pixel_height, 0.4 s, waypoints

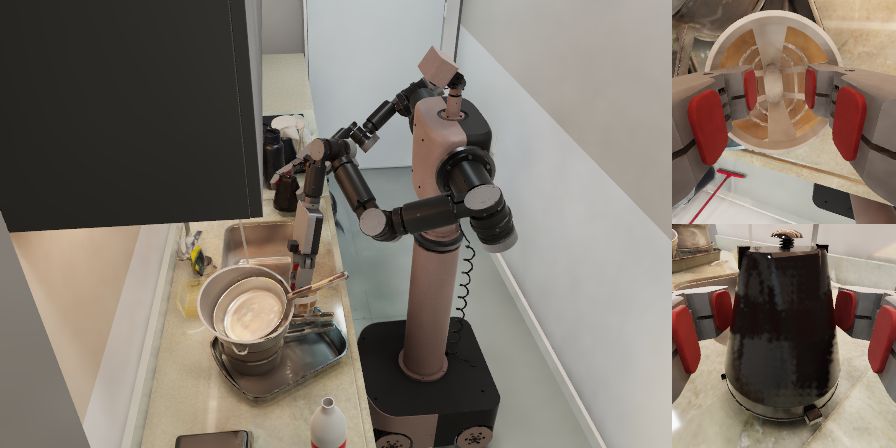R -181 1102 1822, -58 22 -79, -81 0 59, 89. L -108 1091 1231, -15 93 -33, -22 29 93, 59. Camera 1190, 0 56 83, 100 0 0

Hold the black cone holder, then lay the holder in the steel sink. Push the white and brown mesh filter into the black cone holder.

R284187109500500500449 L299291125501500507526
